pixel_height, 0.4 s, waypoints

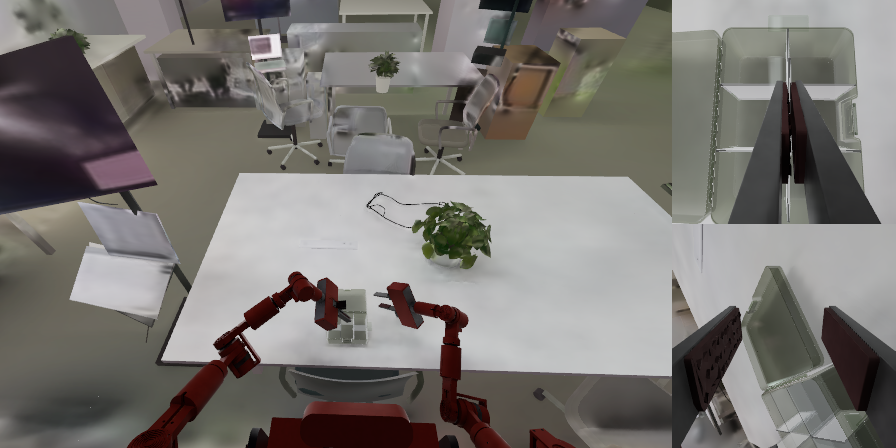R 159 1069 642, -59 61 53, 39 79 -48, 46. L 29 1060 557, 55 84 -1, -2 0 -100, 1. Camera 1156, -1 71 71, 100 1 0

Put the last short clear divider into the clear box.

R380300087500500500499 L347319092500500500499
